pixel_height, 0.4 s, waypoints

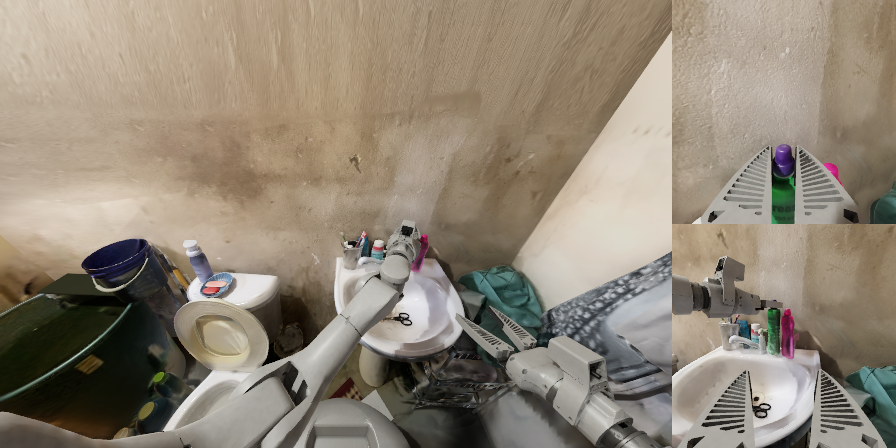R 382 484 292, -19 26 95, 98 0 20, 93. L 288 416 609, 45 14 88, 89 0 -45, 31. Base. Camera 619, 0 54 84, 100 0 0

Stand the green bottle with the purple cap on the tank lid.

R477315135500500500502 L415229235500500500494 B500500500
